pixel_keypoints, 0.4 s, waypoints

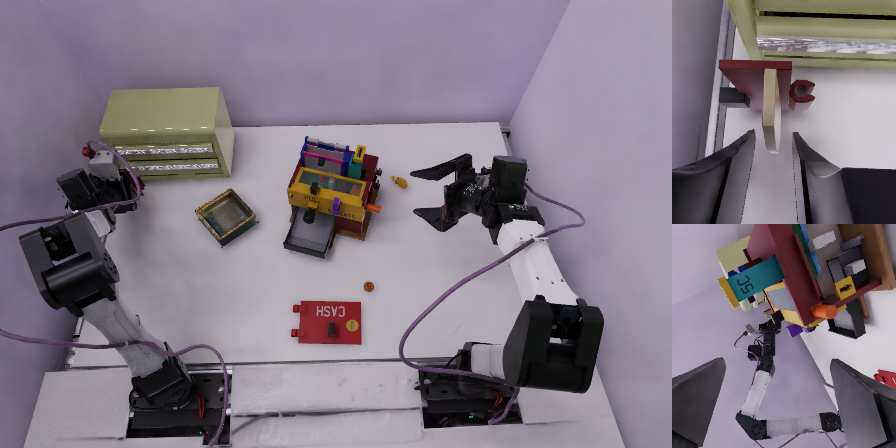R 180 -69 898, -60 -31 74, 18 85 50, 87. L -541 -79 1079, -7 -49 87, 100 -6 5, 31. Camera 958, 1 -51 -86

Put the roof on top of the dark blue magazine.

R629475500 L273487499301454499284455499
